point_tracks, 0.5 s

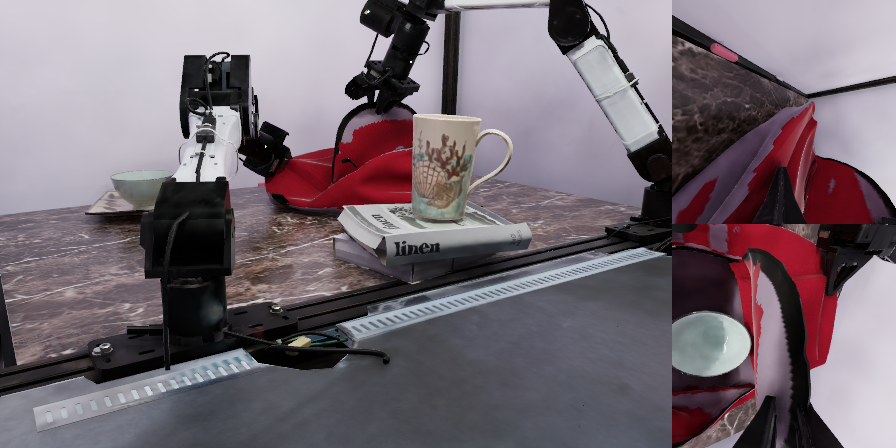R 81 -225 1207, -35 77 54, -65 -61 46, 17. L -103 -138 1281, 48 16 86, 45 -89 -9, 0. Camera 269, -1 -97 -25
0: (400.0, 58.4, 1.142)
1: (382.3, 117.7, 1.198)
2: (369.8, 108.0, 1.215)
10: (254.9, 144.4, 1.177)
11: (290.2, 155.4, 1.280)
12: (286.1, 163.8, 1.282)

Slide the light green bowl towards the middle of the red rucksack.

0: (403.3, 38.6, 1.128)
1: (382.1, 97.9, 1.188)
2: (370.7, 88.1, 1.203)
10: (255.9, 146.0, 1.178)
11: (290.7, 157.7, 1.282)
12: (286.5, 166.0, 1.283)
